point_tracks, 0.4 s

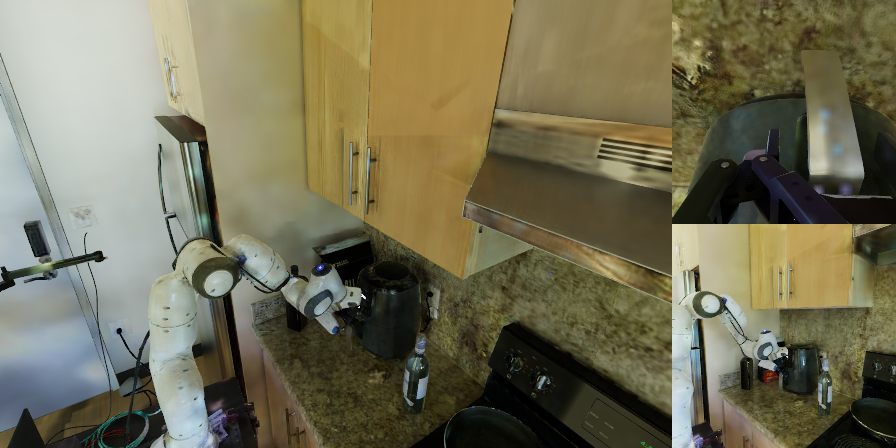R 66 403 1343, 33 75 58, -56 -34 76, 70. Camera 1056, 0 -91 -42
0: (343.3, 309.0, 1.274)
1: (360.1, 334.3, 1.309)
2: (346.3, 321.1, 1.377)

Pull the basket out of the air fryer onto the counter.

0: (344.0, 309.4, 1.276)
1: (360.7, 334.8, 1.311)
2: (347.0, 321.6, 1.379)
